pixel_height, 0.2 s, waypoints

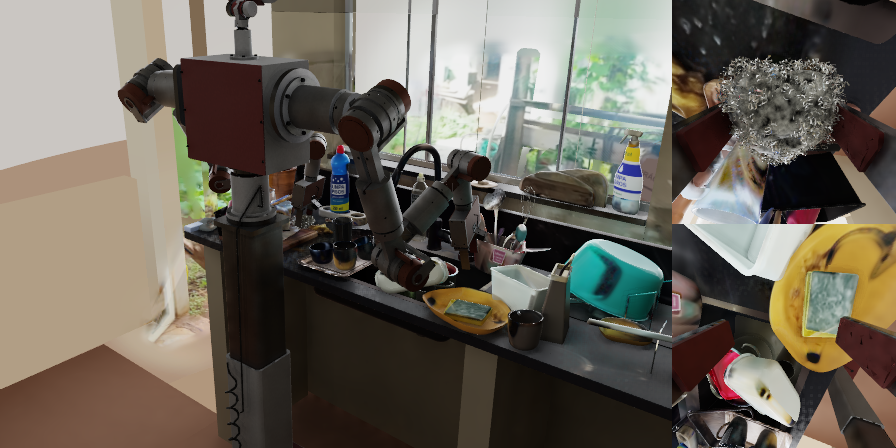R 382 703 1655, 20 97 11, -41 18 -89, 83. L -117 768 2144, -17 98 7, -45 -2 -89, 68. Base. Camera 867, 0 34 94, 100 0 0

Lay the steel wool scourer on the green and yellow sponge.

R470256165500500500501 L302213135493496494489 B500500500
